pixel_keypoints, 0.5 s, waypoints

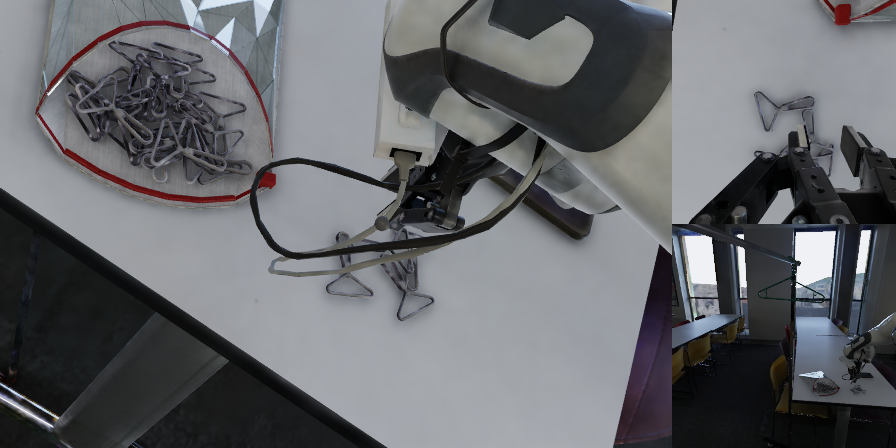R 49 -21 844, -47 41 78, 9 -86 50, 32. Camera 696, 47 -44 -76

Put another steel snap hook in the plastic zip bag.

R688390543608528539600457533
